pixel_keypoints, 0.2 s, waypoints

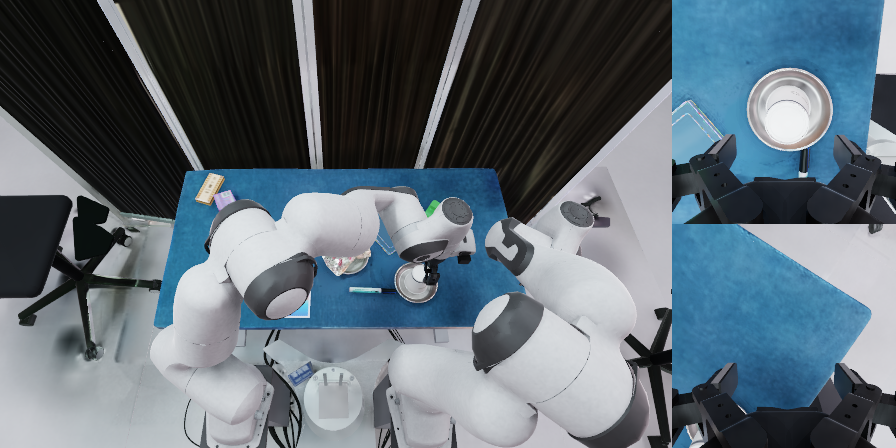R 492 127 1106, -1 45 89, 51 77 -38, 85. L 256 119 1136, -1 45 89, -1 89 -45, 85. Camera 1199, 1 -48 -88

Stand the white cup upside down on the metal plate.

R694543500661543501688593499 L599530482591586478588531486
